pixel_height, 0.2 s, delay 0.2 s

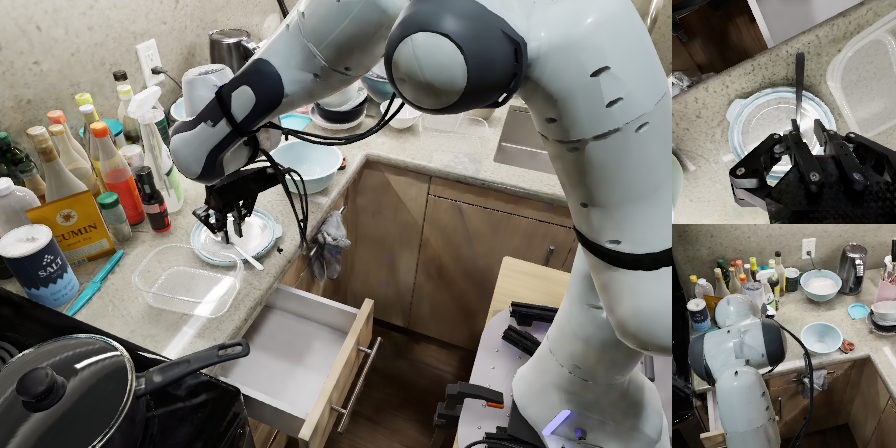R -216 618 694, -2 100 -3, -73 -3 -68, 28. Camera 674, 0 65 76, 100 0 0

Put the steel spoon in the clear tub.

R230232052502497498501
